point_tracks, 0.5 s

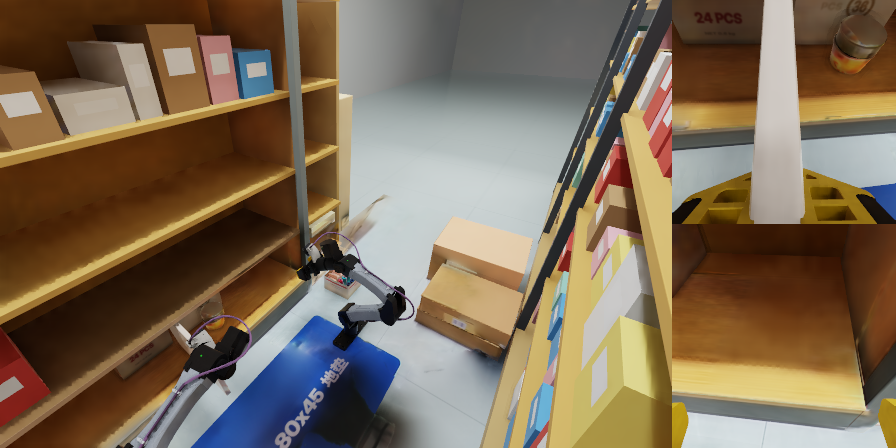R -142 186 1413, -81 13 57, 45 -47 75, 93. L -397 412 978, -58 19 79, 64 -50 59, 11. Camera 1073, 0 -85 -53
0: (325.4, 264.1, 1.344)
1: (297.1, 273.3, 1.370)
2: (310.6, 258.8, 1.455)
10: (218.2, 364.3, 0.883)
11: (211.3, 354.4, 0.987)
12: (202.5, 361.8, 0.969)

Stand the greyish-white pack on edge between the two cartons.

0: (325.4, 264.2, 1.344)
1: (297.1, 273.4, 1.370)
2: (310.6, 258.8, 1.455)
10: (225.9, 357.3, 0.901)
11: (210.7, 353.2, 0.989)
12: (204.9, 357.2, 0.975)
